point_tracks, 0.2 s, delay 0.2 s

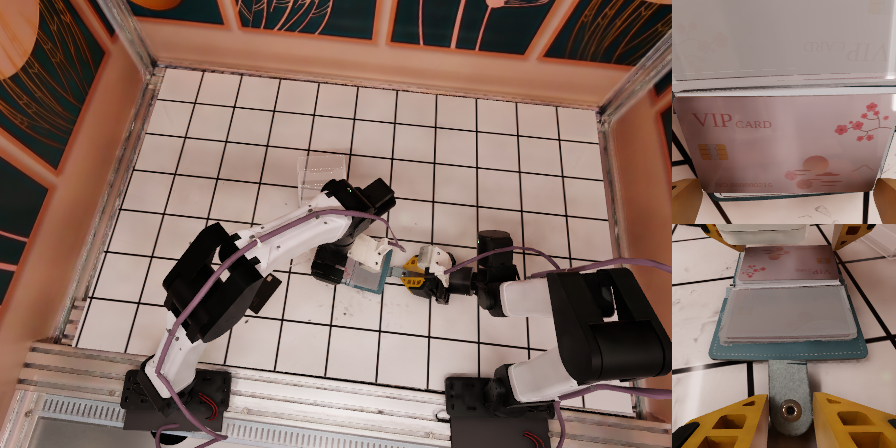R 149 105 873, -88 -5 48, 26 -89 37, 20. L -4 60 878, -10 34 93, -29 89 -36, 84. Camera 868, 1 -36 -93
0: (466.0, 280.9, 0.816)
1: (405.3, 283.3, 0.866)
2: (409.0, 265.1, 0.881)
10: (340.1, 234.4, 0.766)
11: (326.5, 275.9, 0.859)
12: (341.2, 230.5, 0.896)

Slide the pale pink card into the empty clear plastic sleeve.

0: (466.1, 280.8, 0.816)
1: (405.4, 282.7, 0.866)
2: (408.9, 265.5, 0.880)
10: (342.4, 235.6, 0.766)
11: (329.0, 276.3, 0.861)
12: (343.2, 231.9, 0.897)
